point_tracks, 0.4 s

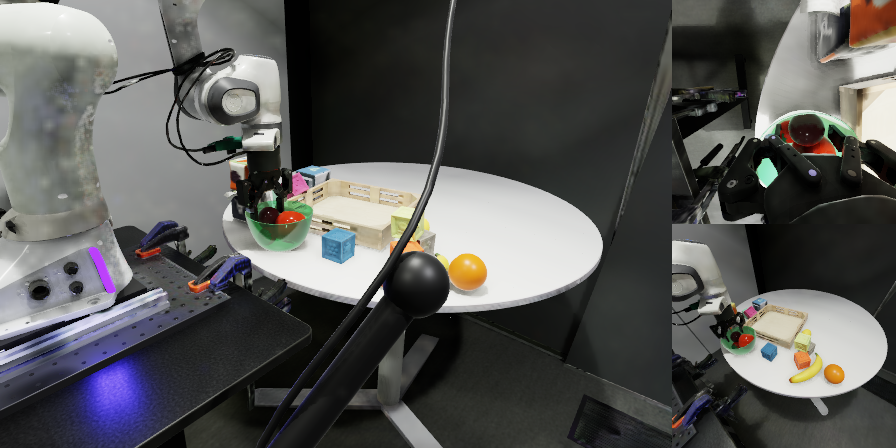R -158 -20 1004, 0 92 39, 68 -29 67, 69. Camera 437, 0 -92 -39
0: (264.6, 165.3, 0.956)
1: (252.3, 221.0, 0.973)
2: (282.6, 210.5, 1.034)

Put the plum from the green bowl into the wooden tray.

0: (266.5, 168.6, 0.961)
1: (254.2, 224.0, 0.978)
2: (284.1, 213.4, 1.038)
